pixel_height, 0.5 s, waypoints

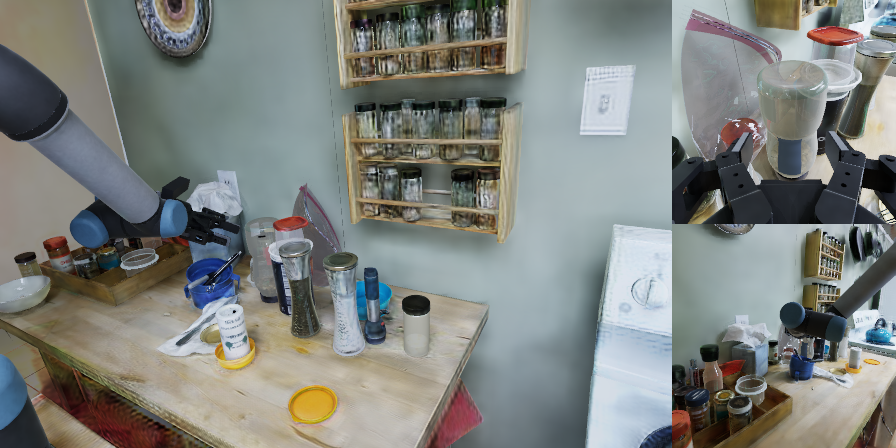R -281 357 926, 91 42 -7, -8 0 -100, 64. Camera 524, -3 36 93, 100 9 0

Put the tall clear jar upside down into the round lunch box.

R235244143500506497521
